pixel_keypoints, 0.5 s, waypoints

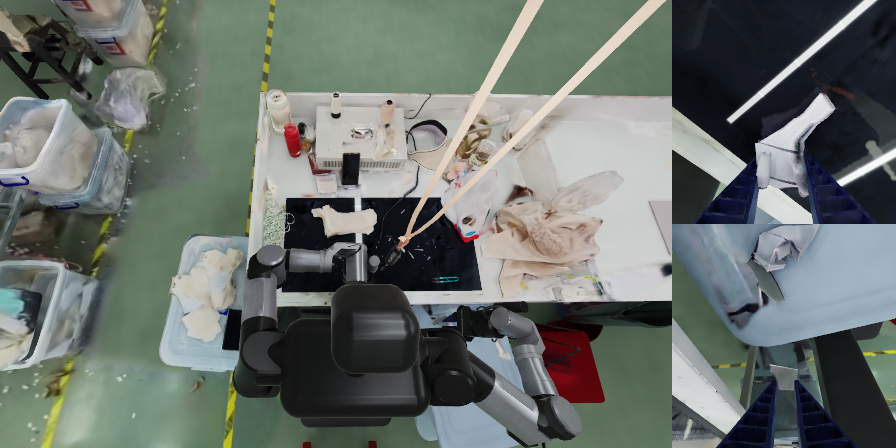R 418 383 1150, -36 29 89, -10 94 -34, 18. L 71 225 1191, -1 34 94, 63 -73 27, 38. Camera 1215, 1 -34 -94

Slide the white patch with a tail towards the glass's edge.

R635659495611652494611663497 L523576500524578498516591502
